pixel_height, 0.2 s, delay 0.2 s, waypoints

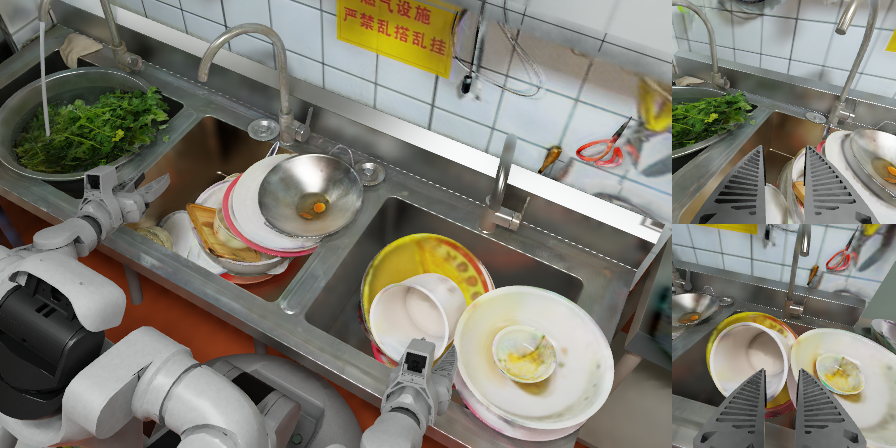R 190 1037 518, 35 54 76, 93 -15 -33, 45. L -406 1064 951, 27 39 88, 96 -16 -23, 55. Camera 1418, 1 79 61, 100 -1 0

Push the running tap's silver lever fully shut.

R486360368470480493479 L146139364504491507450
